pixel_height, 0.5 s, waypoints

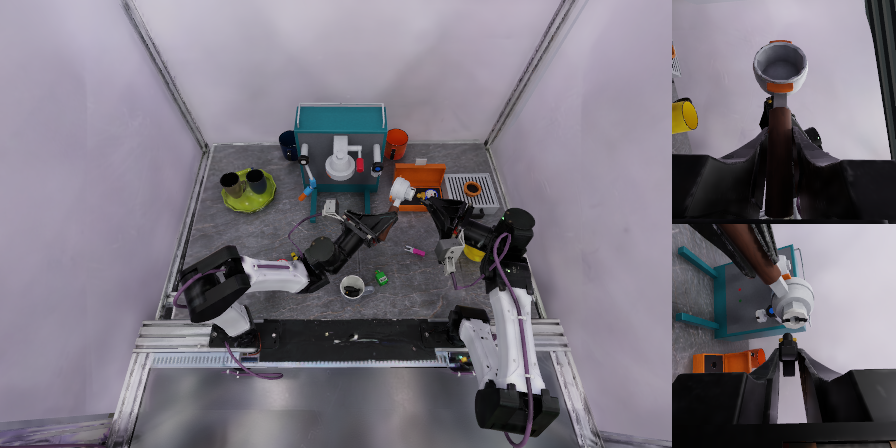R 223 640 416, -85 6 52, 7 -97 23, 19. L 124 654 393, 67 -27 69, -18 -96 -20, 22. Camera 951, -1 87 50, 100 1 0

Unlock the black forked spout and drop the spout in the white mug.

R432205315500499500481 L391218293499501501478
